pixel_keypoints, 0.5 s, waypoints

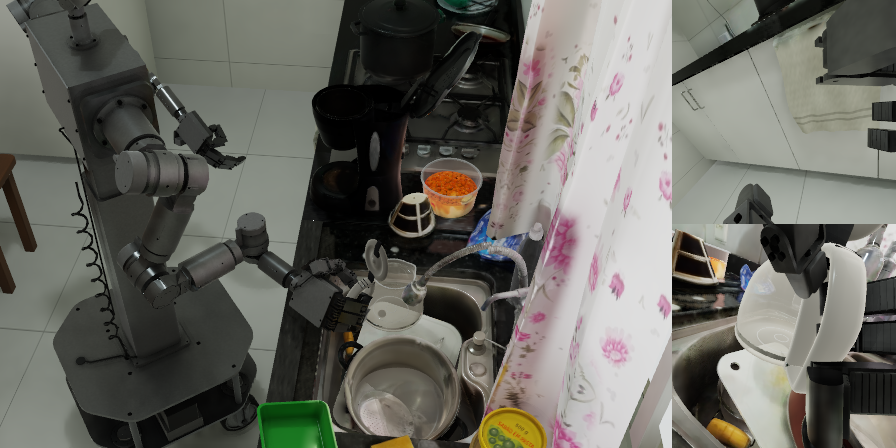R 63 161 1910, 82 -10 57, -37 -85 38, 3, tips -61 -82 122, -58 -87 110, -34 -104 111, -6 -89 60. L -375 -272 2754, 51 -15 85, 78 49 -39, 122, tips -62 50 146, -92 188 127, -71 214 122, -11 105 32. Base. Head -40 50. Camera 1516, 0 -73 -68

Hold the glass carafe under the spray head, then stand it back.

R480603509524596510523587508t500500500m500500500r500500501 L363381500404393499371362501t501500500i500500500m500500500r500500500 B500500500
